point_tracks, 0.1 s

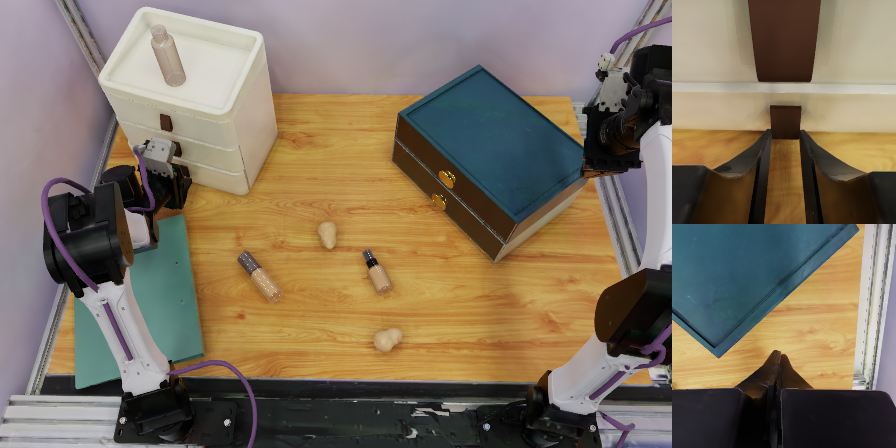R 410 -90 855, 4 4 100, 100 7 -4, 0. L -332 -99 1132, 29 -63 72, 95 26 -16, 20. Camera 960, 0 -51 -86
0: (624.0, 157.1, 0.735)
1: (580.2, 168.7, 0.856)
2: (592.6, 169.5, 0.855)
10: (152.8, 212.0, 1.045)
11: (191.4, 180.6, 1.129)
12: (174.6, 176.1, 1.135)

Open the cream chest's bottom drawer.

0: (624.0, 156.8, 0.735)
1: (580.2, 168.6, 0.856)
2: (592.6, 169.4, 0.855)
10: (144.7, 226.6, 1.026)
11: (183.5, 193.4, 1.110)
12: (169.4, 189.4, 1.116)
